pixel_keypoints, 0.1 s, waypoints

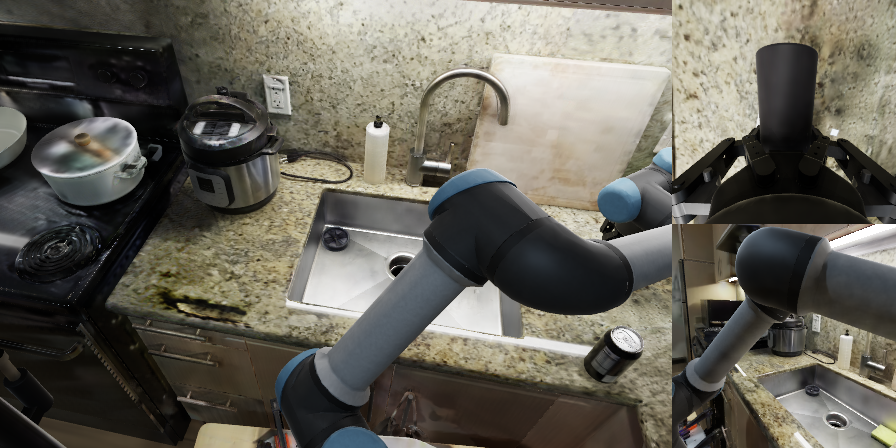R 642 86 1047, 0 70 72, 5 72 -70, 69. Camera 849, -1 -69 -72

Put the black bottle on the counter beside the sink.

R799502498764530503786582493
